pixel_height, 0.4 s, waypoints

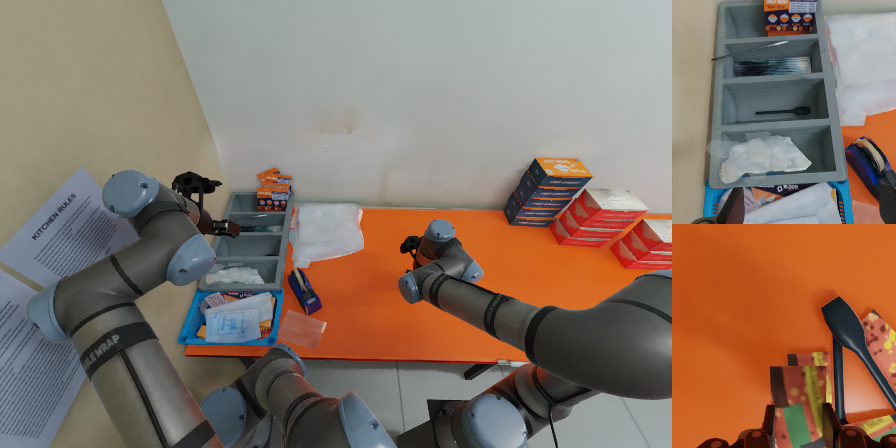R 295 913 509, 0 100 1, 89 0 47, 35. L -305 567 460, 4 89 46, 100 -2 -4, 88. Camera 975, 0 75 66, 100 0 0

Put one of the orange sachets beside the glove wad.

R374262092500513505465 L218234409500500500501
